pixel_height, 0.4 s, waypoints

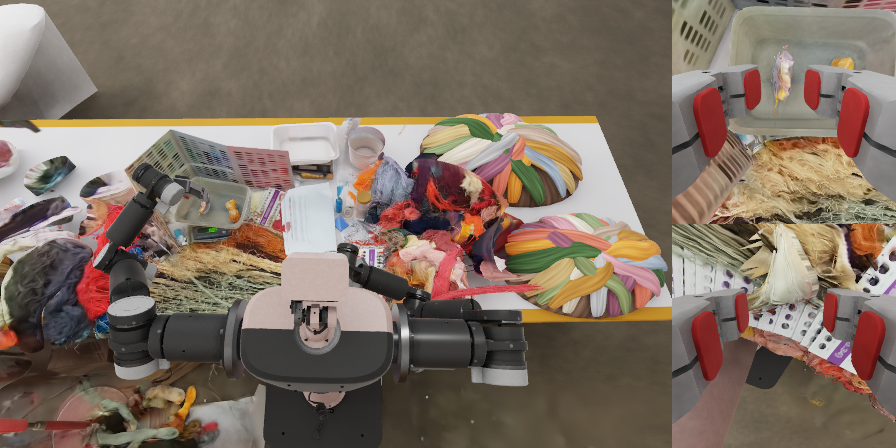R 43 1402 430, 0 100 0, 92 0 40, 79. L -501 1254 761, -1 92 39, 99 7 -15, 46. Camera 1473, 1 89 46, 100 -1 0

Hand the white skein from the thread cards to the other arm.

R343298041500501500499 L196196219500500500501
